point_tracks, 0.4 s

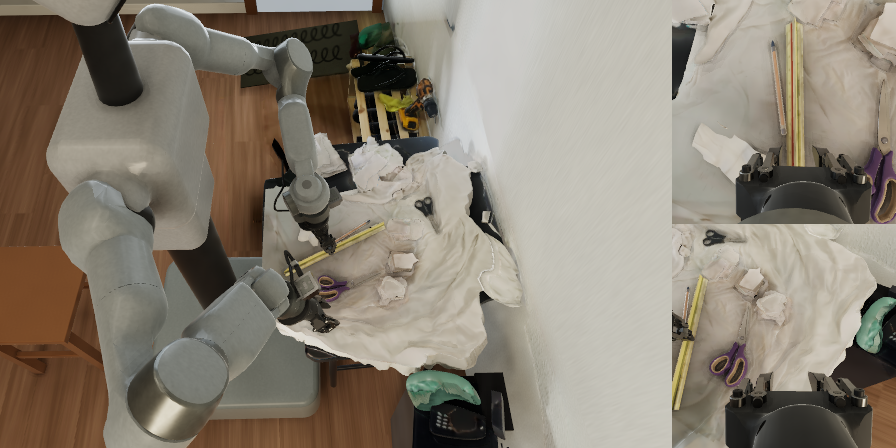R -8 212 1142, 41 27 87, 48 75 -46, 47. L -22 66 1377, 16 45 88, 47 74 -47, 42. Camera 1239, 0 -53 -85
0: (309.1, 309.1, 1.037)
1: (325.9, 303.4, 1.157)
2: (339.5, 327.2, 1.127)
10: (320.0, 228.4, 1.272)
11: (333.3, 255.8, 1.363)
12: (323.1, 239.0, 1.392)

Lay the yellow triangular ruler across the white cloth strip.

0: (309.1, 309.1, 1.037)
1: (325.8, 303.3, 1.157)
2: (339.6, 327.3, 1.127)
10: (321.1, 230.7, 1.287)
11: (334.1, 257.6, 1.378)
12: (323.9, 240.9, 1.407)
